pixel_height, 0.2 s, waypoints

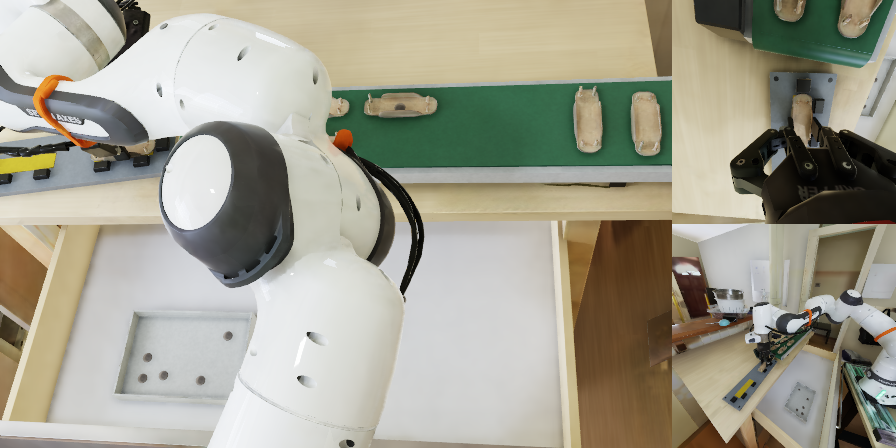R -462 820 650, 0 100 0, 4 0 -100, 32. Camera 848, -15 85 50, 98 17 0

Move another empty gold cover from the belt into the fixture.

R124145028500501500483
